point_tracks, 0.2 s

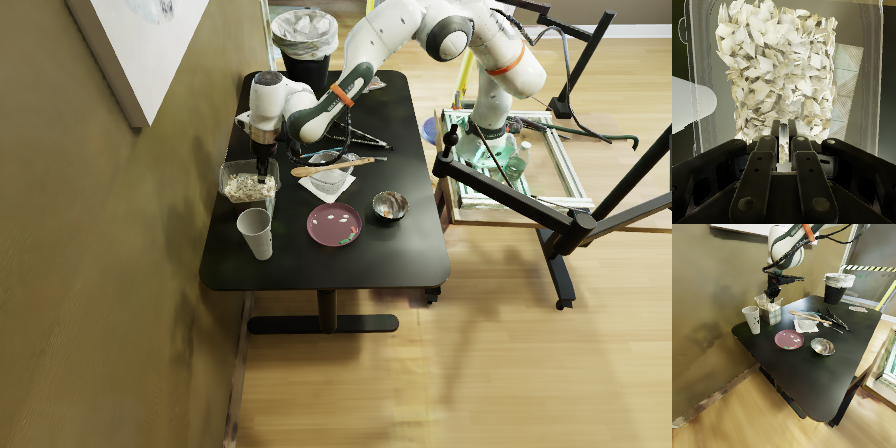R -234 -142 1175, -19 63 75, -11 -77 63, 10. Camera 1037, 0 -60 -80
0: (263.3, 148.7, 1.086)
1: (261.4, 182.1, 1.166)
2: (261.5, 175.4, 1.185)

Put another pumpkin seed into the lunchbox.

0: (262.9, 147.4, 1.079)
1: (261.2, 180.0, 1.162)
2: (261.2, 175.5, 1.175)
